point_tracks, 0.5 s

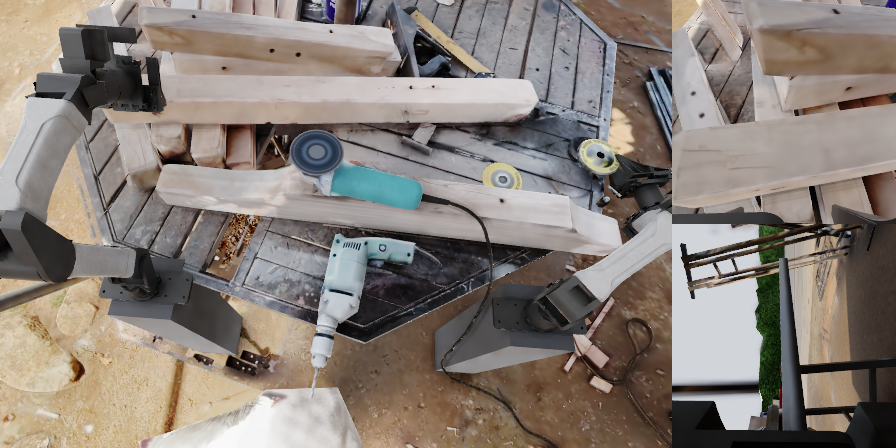R 736 -163 1078, -12 -89 43, -3 44 90, 36. L -402 -257 860, 3 -41 91, 100 7 0, 74. Camera 901, 1 -41 -91
0: (634.2, 202.0, 1.026)
1: (621.3, 156.3, 1.053)
2: (607.6, 168.5, 1.103)
10: (115.6, 111.0, 0.751)
11: (167.5, 103.8, 0.860)
12: (123.2, 100.8, 0.861)

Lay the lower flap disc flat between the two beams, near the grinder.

0: (635.6, 198.3, 1.016)
1: (623.0, 152.1, 1.042)
2: (609.7, 164.2, 1.093)
10: (115.7, 110.9, 0.751)
11: (167.7, 103.8, 0.860)
12: (123.4, 100.9, 0.861)
